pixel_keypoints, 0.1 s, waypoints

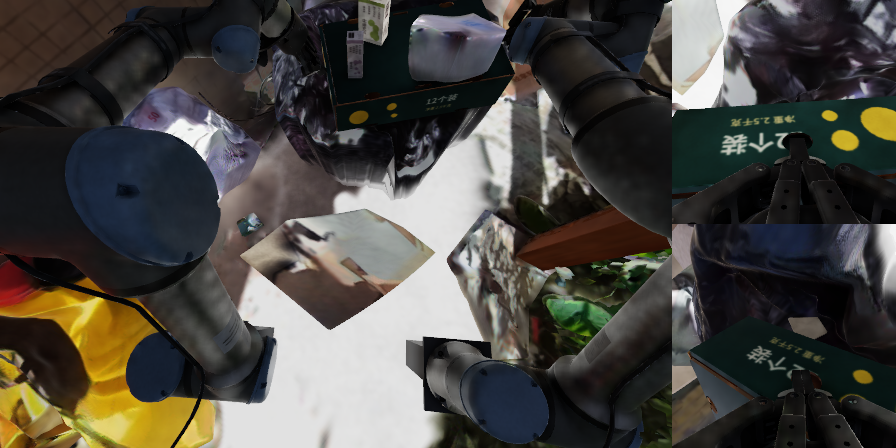R 426 -476 736, -40 -22 89, 15 94 30, 1. L -39 -401 737, 47 12 87, -15 -96 22, 0. Camera 1200, -5 -31 -95

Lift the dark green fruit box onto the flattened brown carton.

R706263452653273450652291453 L431274468467309463467319463
